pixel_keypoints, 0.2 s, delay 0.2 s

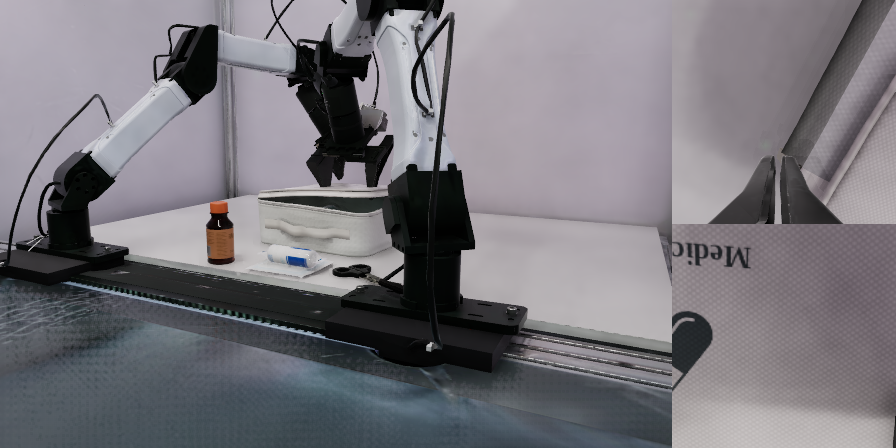R 27 -68 1020, 21 80 57, 88 9 -46, 85. L 12 -114 1199, 55 83 11, -11 20 -97, 0. Camera 237, 0 -98 -19

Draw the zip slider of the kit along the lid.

R501370501489456498542460495 L480371500509441499510440499
